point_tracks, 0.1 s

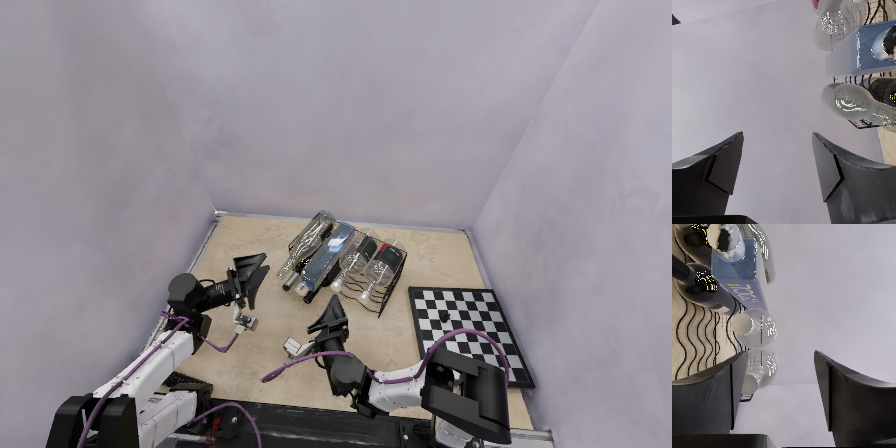R -7 221 717, -31 -71 64, 1 -67 -74, 71. L -193 110 713, 91 -30 28, -8 55 83, 72. Camera 873, 3 -70 -72
0: (348.6, 351.4, 0.640)
1: (333.4, 313.5, 0.750)
2: (333.4, 298.5, 0.683)
10: (217.4, 281.2, 0.679)
11: (266.2, 271.8, 0.751)
12: (261.3, 257.5, 0.675)

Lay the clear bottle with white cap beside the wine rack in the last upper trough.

0: (349.5, 351.3, 0.637)
1: (335.0, 313.2, 0.749)
2: (335.0, 297.8, 0.680)
10: (217.4, 281.2, 0.679)
11: (266.3, 271.9, 0.752)
12: (261.3, 257.4, 0.675)
